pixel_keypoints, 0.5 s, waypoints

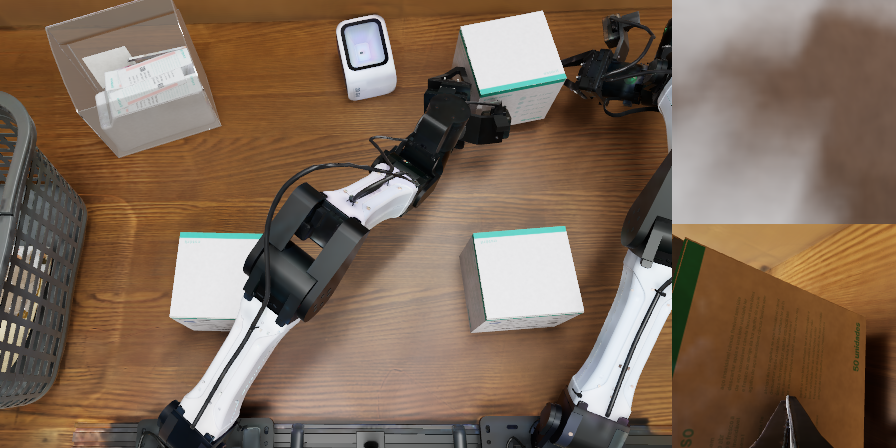R 359 -255 937, -77 -32 56, 57 6 82, 0. L 203 -224 946, 38 -72 58, 13 66 74, 61. Camera 915, -4 -33 -94

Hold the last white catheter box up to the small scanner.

R755295467673276454676278456 L596388442625355448630287441
